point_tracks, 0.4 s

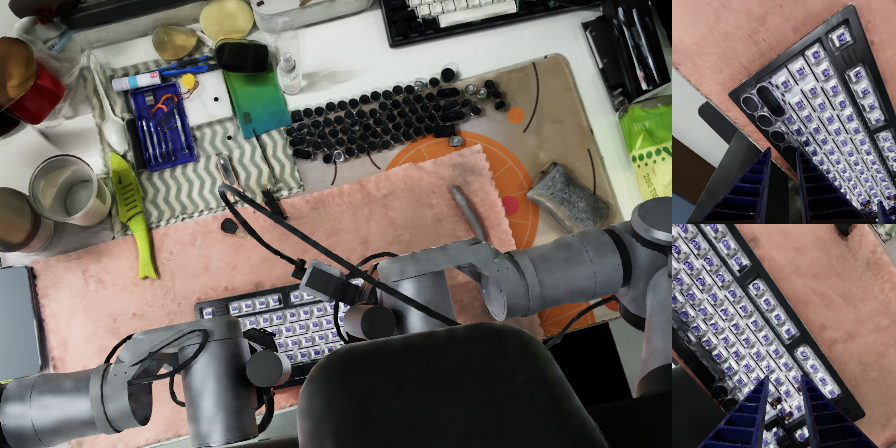R 39 109 1056, -23 7 97, 40 -91 15, 34. L -105 203 1035, 0 16 99, 37 -92 15, 27. Camera 1113, 0 -16 -99
0: (391.0, 307.6, 0.940)
1: (357.1, 322.4, 1.052)
2: (372.4, 286.1, 1.060)
10: (246.7, 379.4, 0.916)
11: (263.8, 359.8, 1.038)
12: (250.1, 393.1, 1.031)

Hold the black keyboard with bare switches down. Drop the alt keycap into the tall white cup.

0: (390.4, 308.9, 0.942)
1: (356.8, 323.4, 1.055)
2: (371.9, 287.7, 1.063)
10: (242.8, 381.2, 0.919)
11: (259.9, 361.9, 1.041)
12: (247.0, 394.3, 1.034)
